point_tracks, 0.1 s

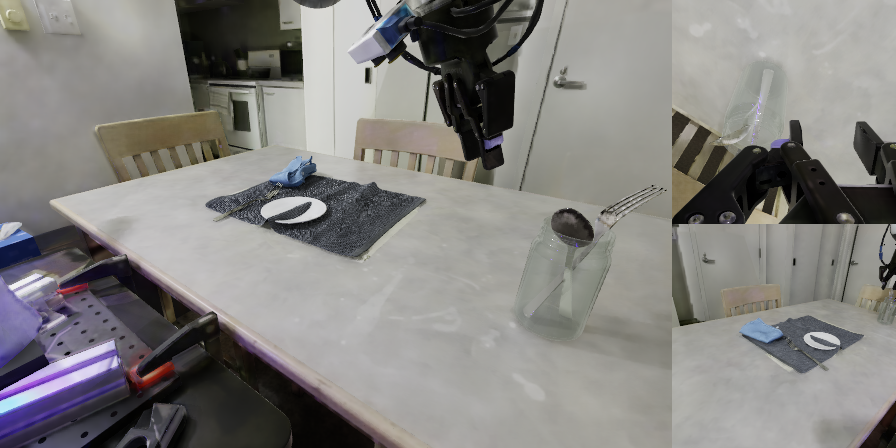R 173 -83 396, 36 85 39, -10 -38 92, 43. Camera 299, -1 -90 -44
0: (459.4, 48.6, 0.349)
1: (495.8, 160.0, 0.367)
2: (469.1, 149.9, 0.425)

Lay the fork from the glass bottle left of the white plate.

0: (499.2, 43.4, 0.328)
1: (540.7, 159.9, 0.345)
2: (508.4, 148.5, 0.403)
